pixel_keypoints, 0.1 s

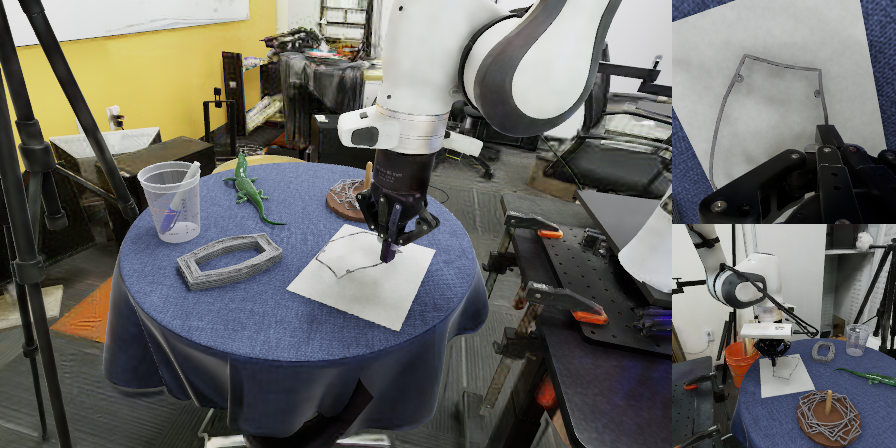R 77 43 582, -7 85 52, 73 40 -56, 2. Camera 378, 6 -85 -52

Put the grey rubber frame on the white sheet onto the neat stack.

R513391459502506461511514464
